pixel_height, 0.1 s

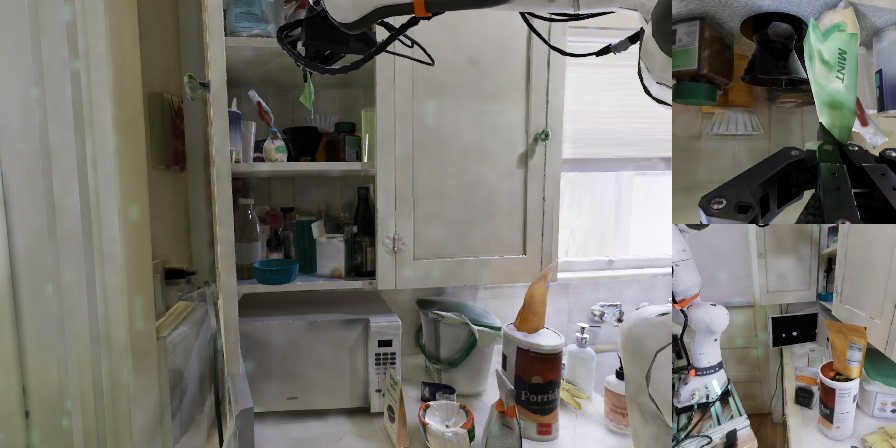R -61 -262 782, -31 47 83, -94 -1 -35, 1. Camera 576, 0 8 100, 100 1 0

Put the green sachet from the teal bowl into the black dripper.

R305073843499500499499
